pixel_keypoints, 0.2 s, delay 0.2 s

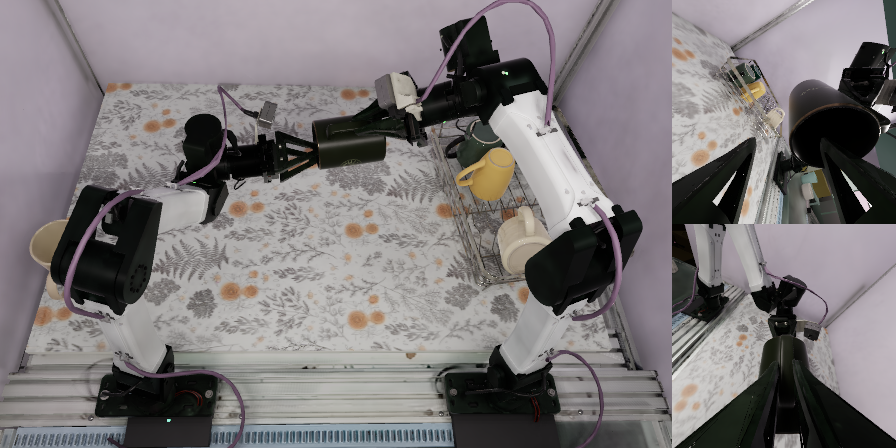R 41 -155 771, -93 18 33, -15 -98 12, 15. L -43 -123 875, 98 -13 12, 11 -10 -99, 71. Camera 939, 4 -51 -86

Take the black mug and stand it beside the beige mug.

R604321497527359495526341493 L416399498486375493483394500
